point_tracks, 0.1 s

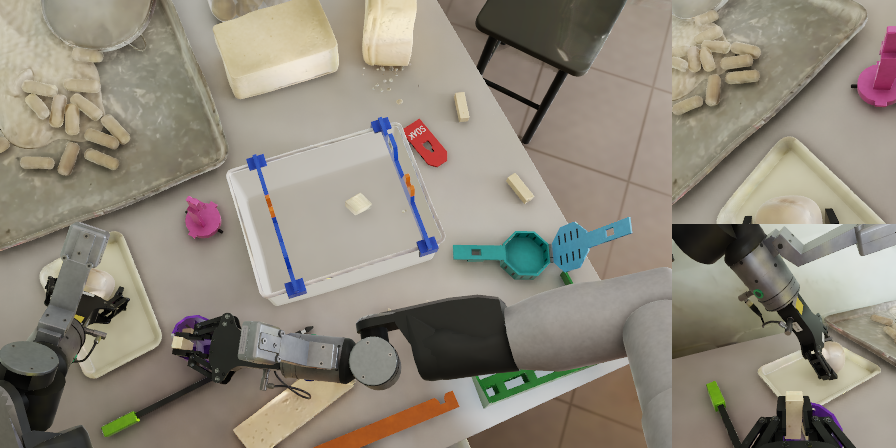R -201 160 884, -98 -6 19, 12 -94 32, 13. L -351 91 958, -8 -31 95, 93 32 19, 70. Camera 968, 0 -33 -94
0: (271.2, 352.9, 0.861)
1: (181.7, 357.1, 0.879)
2: (186.5, 332.0, 0.890)
10: (66.3, 325.3, 0.844)
11: (122.4, 296.9, 0.966)
12: (59.9, 277.8, 0.950)

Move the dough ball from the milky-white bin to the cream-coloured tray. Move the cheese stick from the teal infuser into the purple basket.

0: (270.6, 353.8, 0.861)
1: (181.0, 358.1, 0.878)
2: (185.7, 333.1, 0.889)
10: (66.3, 325.3, 0.844)
11: (122.5, 296.9, 0.966)
12: (59.7, 277.8, 0.950)
